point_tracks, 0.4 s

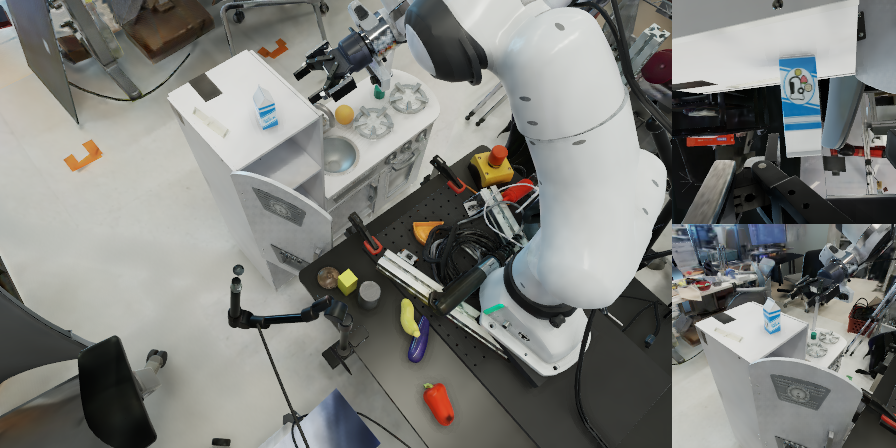R -72 -300 987, -83 54 15, 42 78 -45, 79. Camera 1281, 0 -46 -89
0: (348.7, 56.9, 0.969)
1: (295.2, 75.0, 1.010)
2: (312.6, 103.7, 0.965)

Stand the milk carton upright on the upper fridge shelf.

0: (346.3, 55.4, 0.984)
1: (292.1, 70.2, 1.018)
2: (309.3, 99.8, 0.977)
